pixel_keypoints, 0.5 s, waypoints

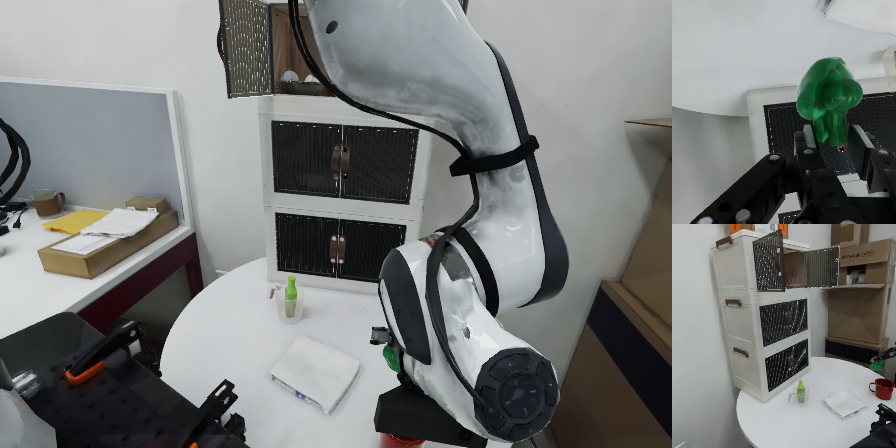R 111 195 575, -5 20 98, -98 -20 -1, 28. Camera 618, 4 -92 -40

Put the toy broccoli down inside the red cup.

R601776463580733473569731472
